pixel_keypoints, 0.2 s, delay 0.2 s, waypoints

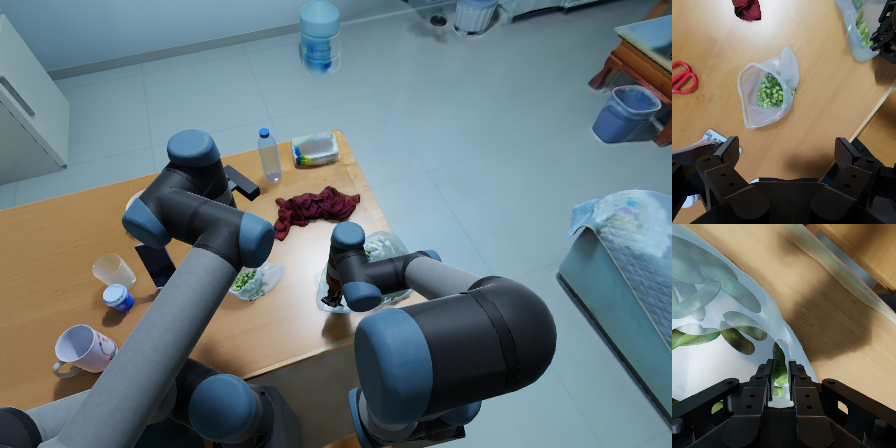R 0 215 1056, -10 66 75, -57 58 -58, 14. L -239 38 846, -2 56 83, 77 54 -35, 85. Camera 1027, 0 -55 -84

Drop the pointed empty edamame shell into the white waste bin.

R508565479507596481501608481 L382478500
